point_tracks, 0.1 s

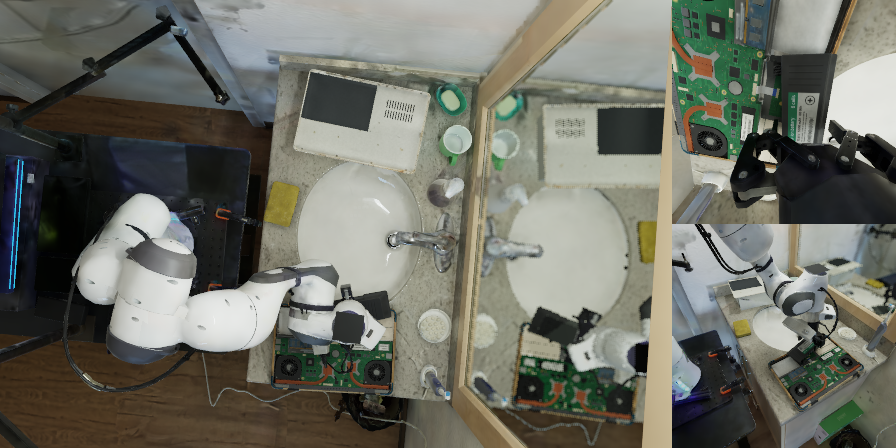R 40 237 1478, 4 6 100, -17 -98 7, 88. Camera 1512, 0 -5 -100
0: (350.1, 315.5, 1.358)
1: (353.9, 330.5, 1.474)
2: (347.2, 291.3, 1.481)

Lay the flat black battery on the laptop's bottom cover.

0: (350.1, 315.5, 1.358)
1: (352.7, 323.3, 1.475)
2: (348.5, 298.6, 1.480)
